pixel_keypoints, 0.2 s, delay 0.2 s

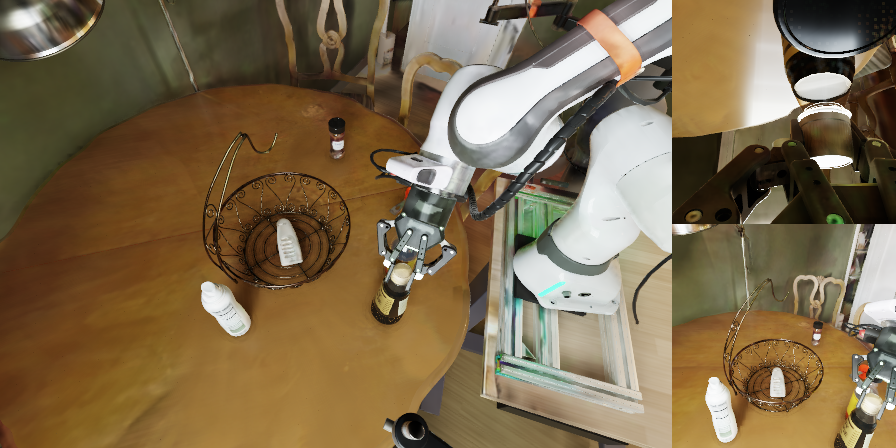R 110 95 576, -29 91 30, 90 36 -23, 34. Camera 732, 0 -54 -84

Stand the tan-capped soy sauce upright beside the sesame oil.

R588489505556579500571587510
